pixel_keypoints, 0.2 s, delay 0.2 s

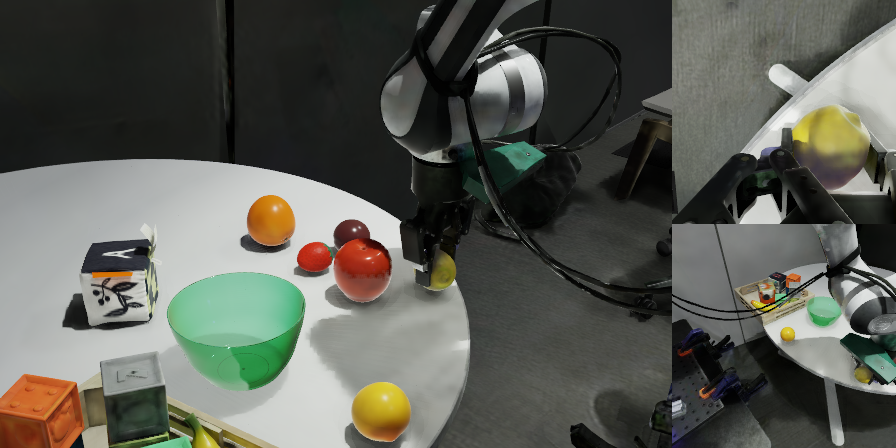R 132 61 1104, 0 89 45, -63 35 -69, 52. Camera 576, 0 -89 -45

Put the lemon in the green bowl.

R602400479605522466593535491
